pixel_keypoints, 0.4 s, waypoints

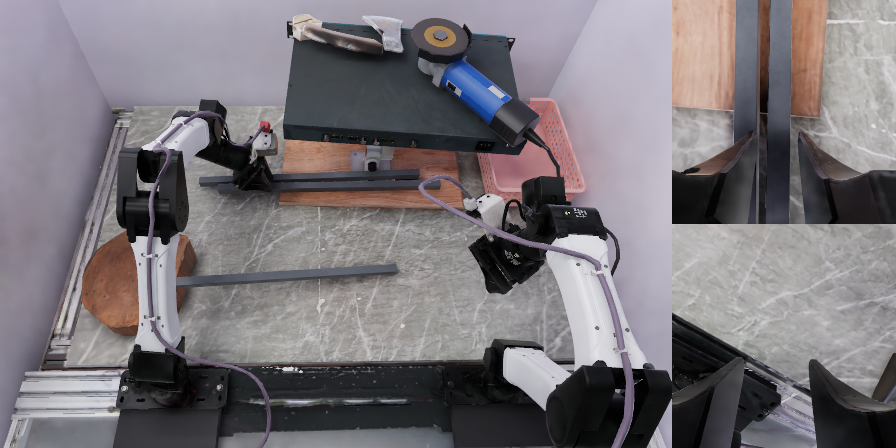R 303 100 893, -22 27 94, 80 -50 33, 49. L -156 -100 1121, 80 28 53, 5 85 -52, 31. Camera 958, 2 -52 -85

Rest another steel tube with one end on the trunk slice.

R701562500650594501673566499 L387421511433458511434436509
